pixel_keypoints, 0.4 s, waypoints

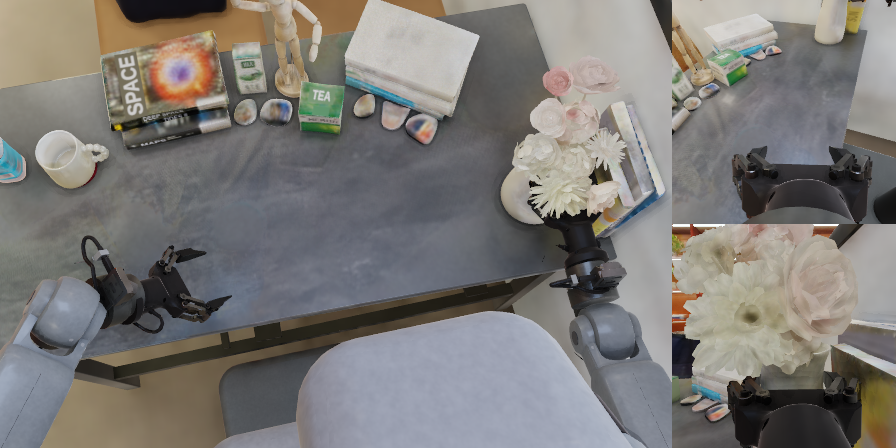R 382 -108 1171, -15 -92 36, 99 -14 4, 84. L -204 87 1151, 60 -15 79, 53 81 -25, 89. Camera 1254, 0 -30 -95

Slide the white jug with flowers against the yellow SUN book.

R740512499690423499751410499 L325600500397617500366537500
